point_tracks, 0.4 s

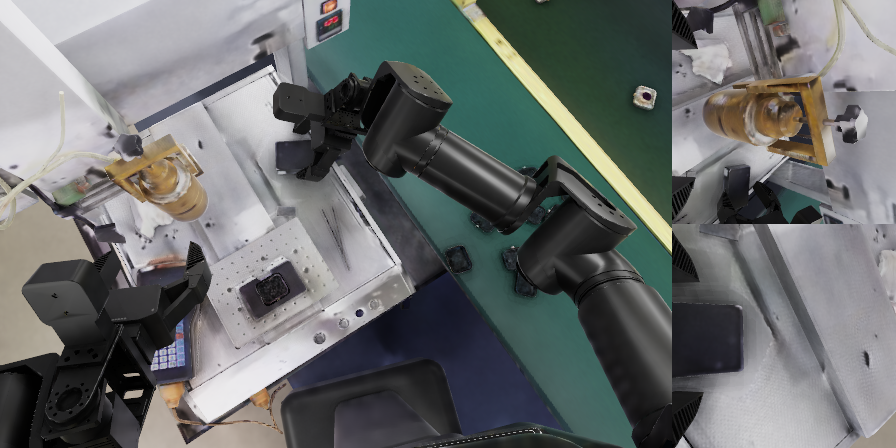R -72 -132 827, -53 25 81, -6 -97 25, 84. L -228 28 553, -8 -63 77, 99 -11 1, 94. Camera 754, 0 -25 -97
0: (331.0, 128.6, 0.730)
1: (299.5, 180.7, 0.814)
2: (297.2, 130.7, 0.840)
10: (131.3, 320.8, 0.461)
11: (202.9, 240.9, 0.554)
12: (114.2, 250.6, 0.553)

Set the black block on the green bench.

0: (330.2, 129.6, 0.735)
1: (299.2, 181.3, 0.819)
2: (296.9, 131.4, 0.845)
